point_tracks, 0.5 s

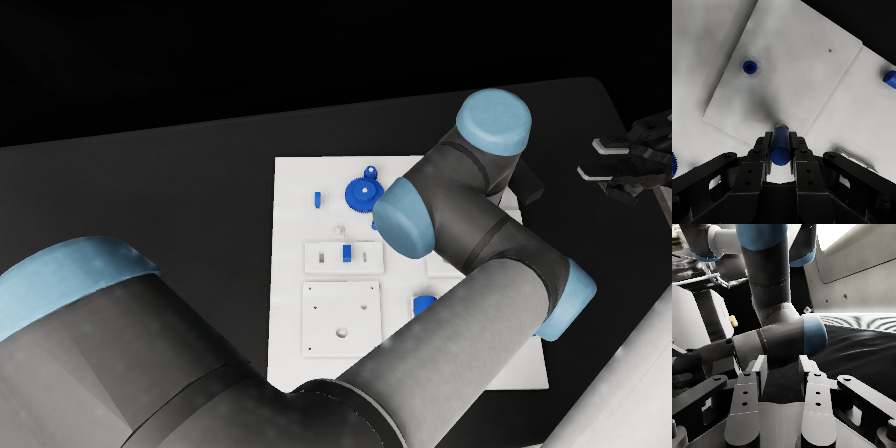R 310 -75 767, -95 4 -32, 20 -71 -68, 30. L 165 30 936, 0 48 88, 51 75 -41, 15. Camera 900, 0 -48 -88
0: (682.1, 158.4, 0.805)
1: (591.9, 175.8, 0.784)
2: (612.2, 142.4, 0.750)
10: (467.1, 202.3, 0.831)
11: (459.5, 254.6, 0.929)
12: (445.2, 236.0, 0.943)

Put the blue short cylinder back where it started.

0: (682.0, 158.3, 0.805)
1: (591.8, 175.7, 0.784)
2: (612.1, 142.2, 0.750)
10: (465.6, 205.2, 0.835)
11: (455.1, 253.1, 0.936)
12: (446.9, 242.3, 0.944)
